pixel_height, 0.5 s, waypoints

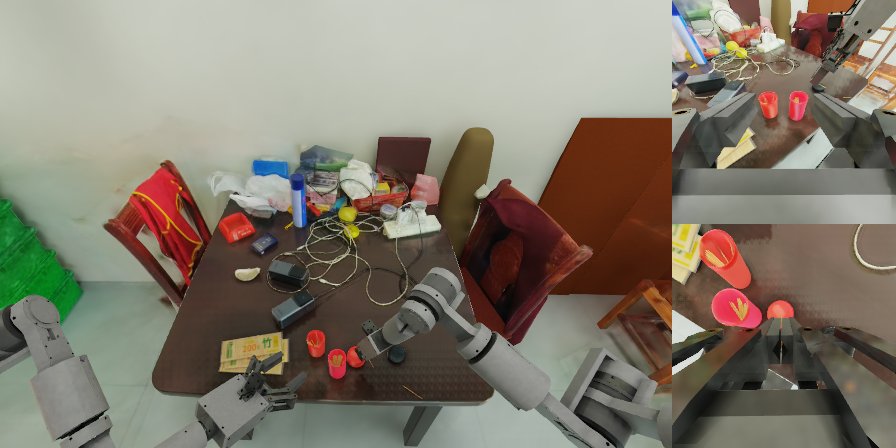R 73 798 381, -17 94 28, 85 0 52, 1. L -107 728 309, 57 45 69, 77 0 -64, 60. Base. Camera 900, 0 68 73, 100 0 0

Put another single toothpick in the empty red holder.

R346343134524501514499 L290368172500500500502 B500500500
